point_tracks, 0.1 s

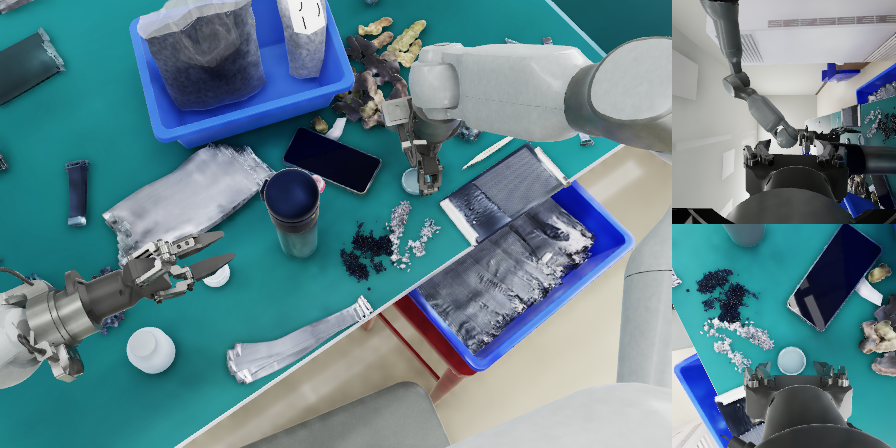R 146 -84 1161, 0 38 93, -20 -91 37, 75. L -141 29 813, 91 -39 13, 3 37 93, 79. Camera 1064, 0 -38 -92
0: (426.2, 144.1, 1.050)
1: (424.2, 200.7, 1.144)
2: (411.2, 154.0, 1.179)
10: (132.0, 285.4, 0.798)
11: (230.2, 259.7, 0.859)
12: (215.3, 232.8, 0.768)

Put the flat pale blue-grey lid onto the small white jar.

0: (424.6, 147.6, 1.059)
1: (422.4, 202.7, 1.154)
2: (410.0, 158.1, 1.187)
10: (131.9, 285.4, 0.798)
11: (230.2, 259.8, 0.859)
12: (215.2, 232.8, 0.768)
